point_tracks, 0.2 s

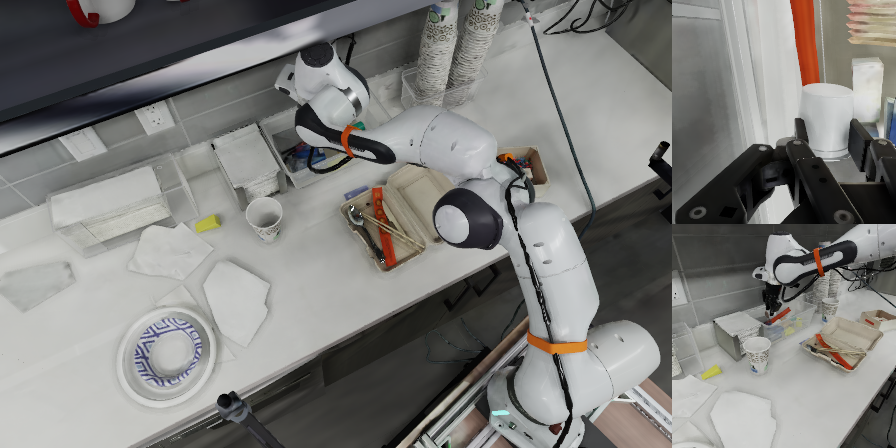R -73 -279 1294, -10 20 97, 34 93 -16, 34. Camera 1119, 1 -46 -89
0: (311.5, 102.8, 1.177)
1: (306.2, 113.7, 1.298)
2: (312.7, 131.2, 1.290)

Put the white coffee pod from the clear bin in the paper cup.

0: (314.7, 87.9, 1.094)
1: (310.7, 108.5, 1.211)
2: (313.4, 115.3, 1.208)
